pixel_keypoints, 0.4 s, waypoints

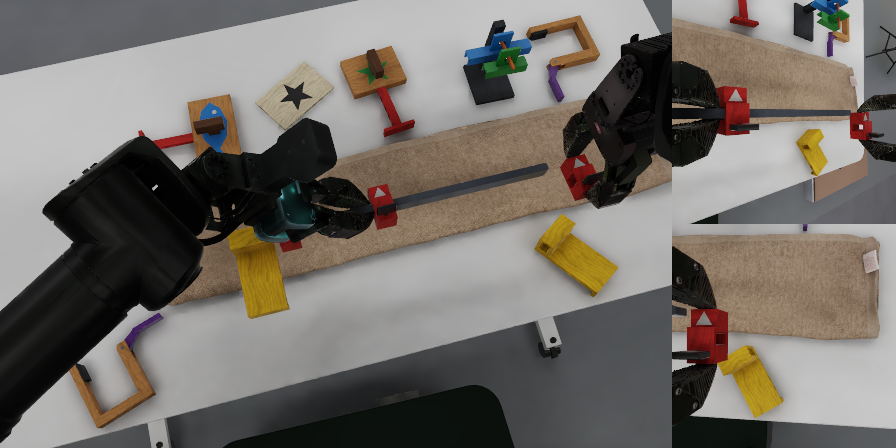R 312 -60 782, 3 35 94, 27 90 -34, 50. L 35 -15 782, 70 7 71, 24 91 -33, 10. Camera 856, 0 -34 -94

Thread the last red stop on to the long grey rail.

R768350519729405507737432526 L457468500529493502525471498
